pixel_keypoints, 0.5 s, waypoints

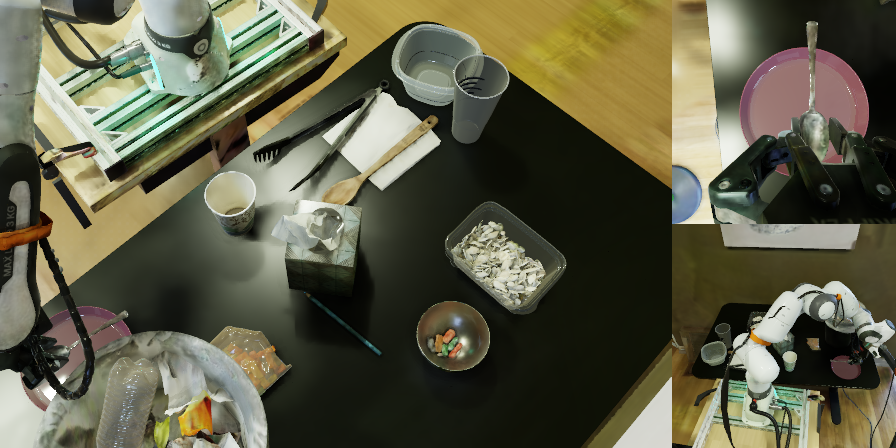R -440 201 1109, 29 26 92, 62 68 -39, 36. Camera 1168, 0 -46 -89

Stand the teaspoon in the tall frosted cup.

R299527466316570459326581474
